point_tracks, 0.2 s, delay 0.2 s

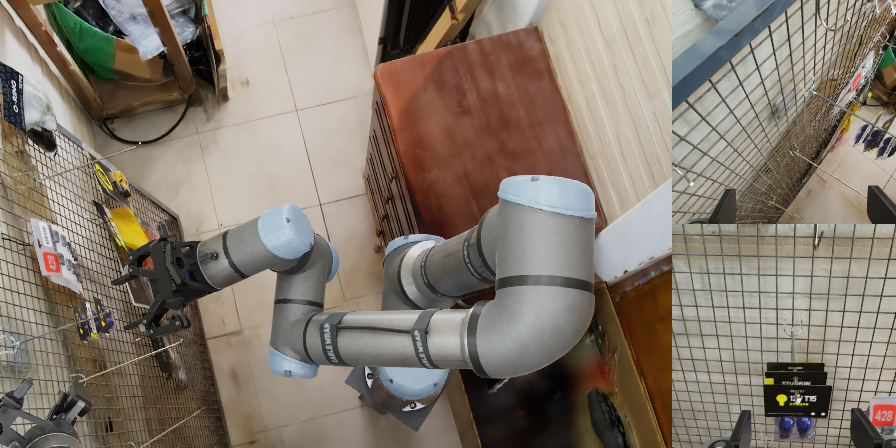R -325 124 1279, -86 38 36, -31 -92 23, 69. L -392 267 1120, -39 -7 92, 58 -80 18, 87. Camera 1764, 0 -24 -97
0: (185.5, 277.1, 1.236)
1: (130.8, 332.6, 1.268)
2: (116.1, 277.3, 1.289)
10: (49.5, 451.4, 1.010)
11: (68.6, 389.6, 1.130)
12: (17.3, 456.7, 1.111)

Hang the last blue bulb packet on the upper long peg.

0: (191.9, 272.3, 1.218)
1: (138.5, 328.7, 1.255)
2: (123.6, 272.9, 1.276)
